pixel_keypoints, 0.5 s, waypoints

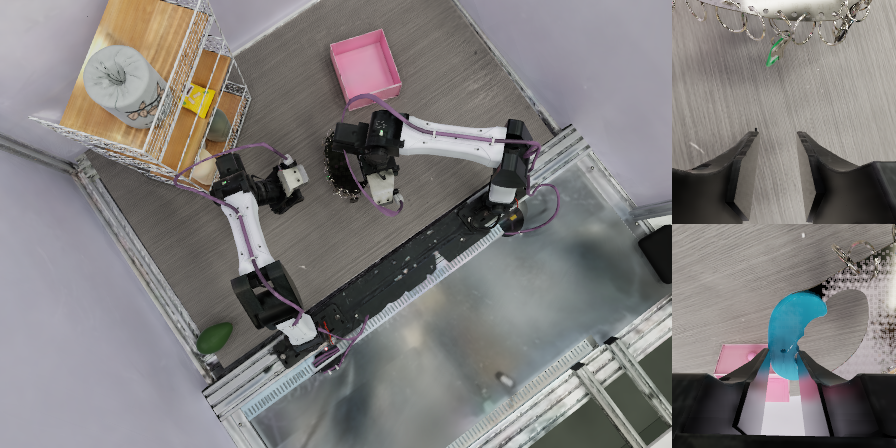R 83 -177 1064, 2 11 99, -97 26 -1, 28. L -97 -84 1092, 76 -21 62, 39 90 -17, 34. Camera 1181, 0 -11 -99

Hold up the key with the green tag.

R536369502537391502529394502 L425457519473457502467432501
